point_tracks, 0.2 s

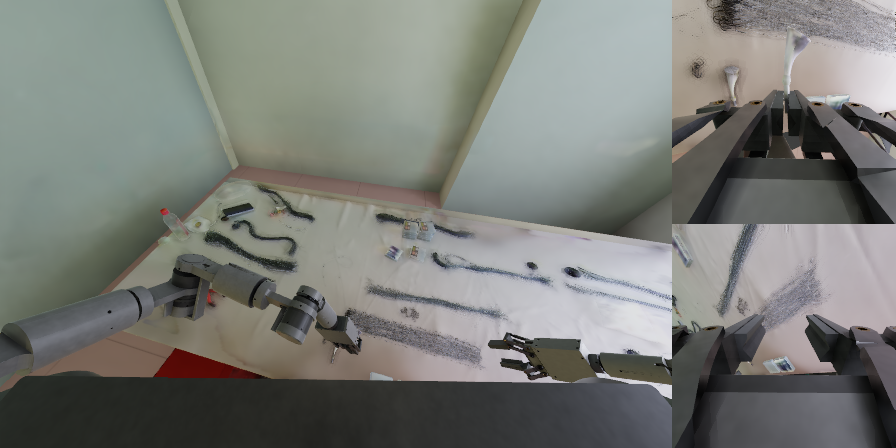R 501 398 654, -44 39 81, 50 85 -14, 47. L 57 406 692, 34 71 62, 91 -8 -40, 4. Base. Camera 892, 0 -69 -72
0: (547.9, 358.5, 0.557)
1: (492.6, 343.3, 0.659)
2: (505.9, 364.0, 0.650)
10: (341.6, 334.6, 0.618)
11: (357.0, 349.6, 0.688)
12: (349.9, 348.4, 0.697)
base: (0.000, 0.000, 0.000)

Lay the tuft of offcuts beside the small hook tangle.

0: (566.4, 368.9, 0.544)
1: (508.9, 351.0, 0.653)
2: (524.3, 375.8, 0.634)
10: (329.3, 341.8, 0.609)
11: (341.1, 355.2, 0.686)
12: (335.2, 353.9, 0.692)
